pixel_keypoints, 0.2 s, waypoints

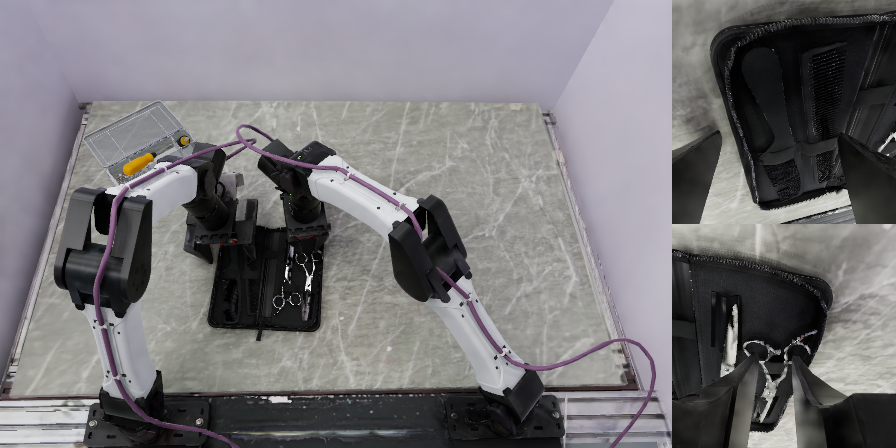R -58 43 1047, -6 41 91, 98 -12 12, 25. L -210 60 1045, 21 45 87, 98 -8 -19, 88. Camera 960, 4 -51 -86

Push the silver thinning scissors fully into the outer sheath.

R473497499459536498484530499 L373504495426539493374544498
